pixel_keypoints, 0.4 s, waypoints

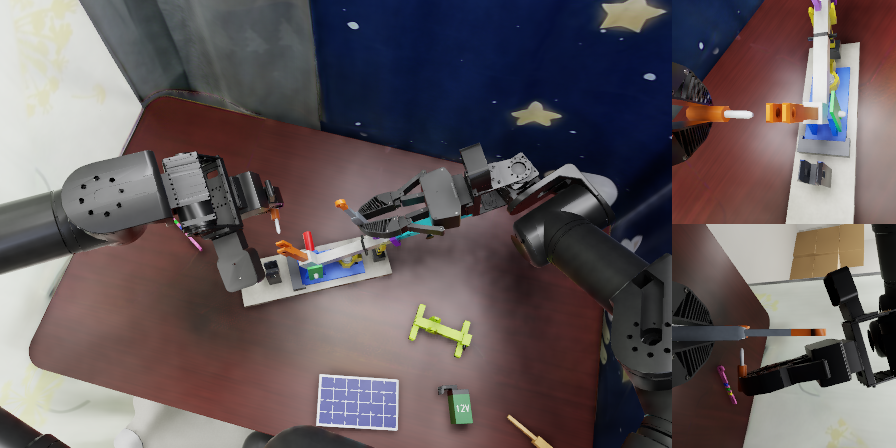R 47 -4 818, -95 27 13, -22 -91 34, 12. L -108 -35 857, 28 -1 96, -91 32 27, 13. Camera 969, 0 -36 -93

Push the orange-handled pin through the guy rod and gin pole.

R608463502534504505531488500 L401468497431474496441468499
